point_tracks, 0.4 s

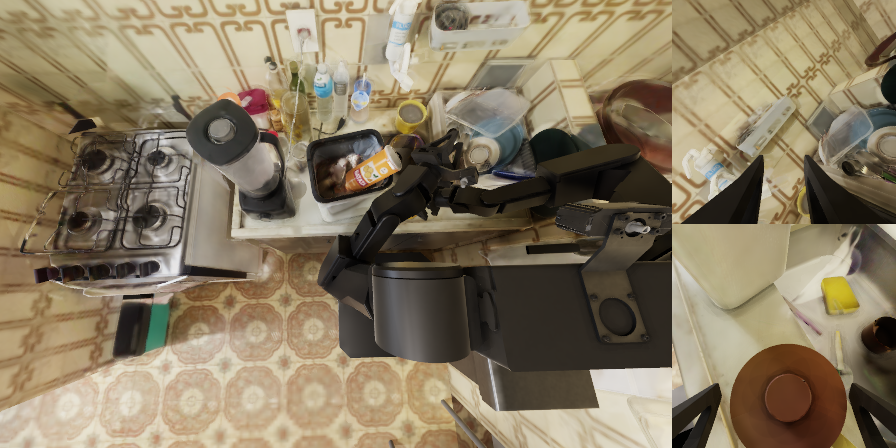R 280 -96 783, -64 -13 76, 44 -87 22, 98. L 268 -187 490, 64 -77 4, 62 55 55, 31. Camera 822, 0 -24 -97
0: (448.2, 198.7, 0.692)
1: (407.8, 211.3, 0.770)
2: (419.6, 183.5, 0.795)
10: (421.9, 181.2, 0.485)
11: (458.6, 149.2, 0.504)
12: (451.5, 132.0, 0.476)

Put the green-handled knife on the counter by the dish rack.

0: (458.2, 198.2, 0.662)
1: (415.0, 211.4, 0.740)
2: (427.2, 182.4, 0.766)
10: (421.8, 181.2, 0.485)
11: (458.7, 149.4, 0.504)
12: (451.4, 131.8, 0.476)
